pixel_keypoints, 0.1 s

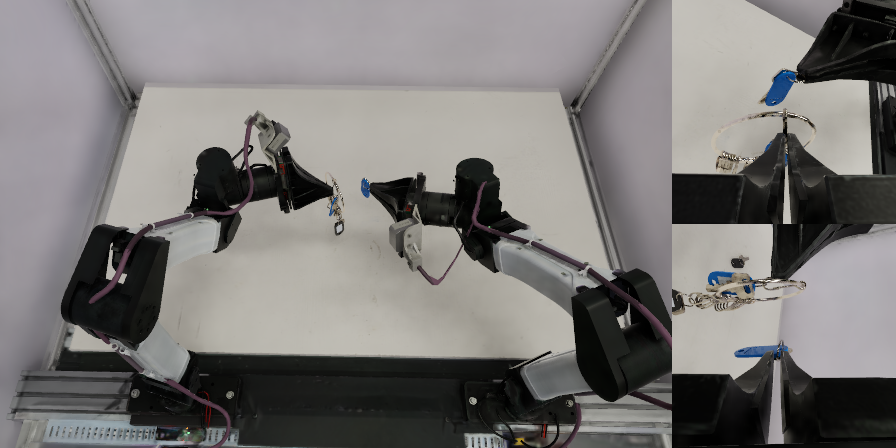R 72 -60 893, -95 -11 29, -10 -77 -63, 2. L -18 -66 898, 97 -20 14, 23 59 -78, 2. Camera 956, 0 -50 -87

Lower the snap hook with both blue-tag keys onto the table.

R599457501533451499532441502 L425464499491448500490441495
